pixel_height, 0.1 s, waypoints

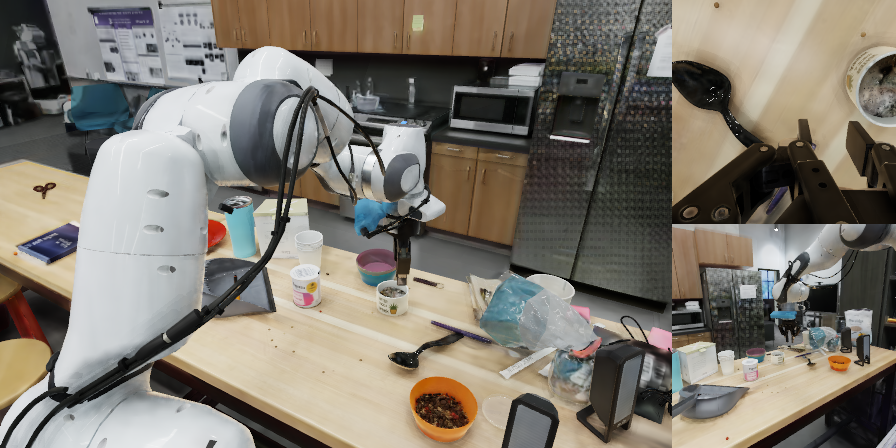R 131 536 831, 1 100 -2, 6 2 100, 32. Camera 679, -1 43 90, 100 3 0

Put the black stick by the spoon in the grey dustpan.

R418277137503518501499
